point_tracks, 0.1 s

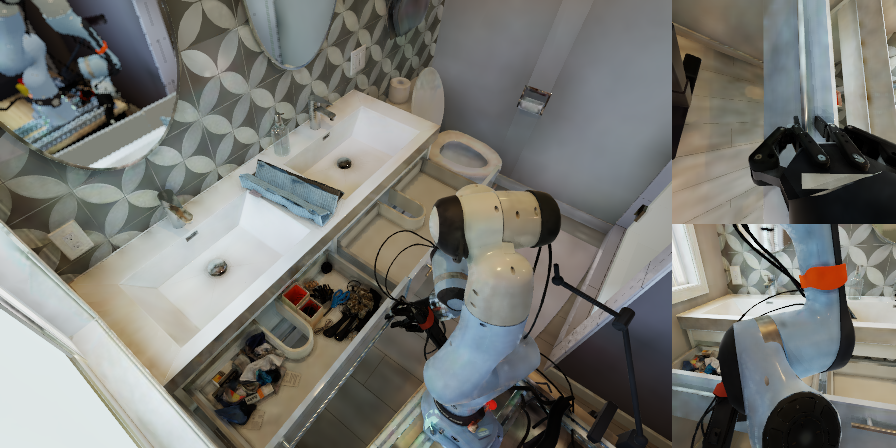R 181 316 1239, -73 39 56, -58 -79 -19, 31. Camera 1043, 0 -65 -76
0: (422.7, 310.9, 1.171)
1: (395.5, 326.4, 1.243)
2: (387.0, 314.8, 1.234)

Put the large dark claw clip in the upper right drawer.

0: (425.5, 309.1, 1.163)
1: (398.1, 324.7, 1.236)
2: (389.6, 313.2, 1.226)
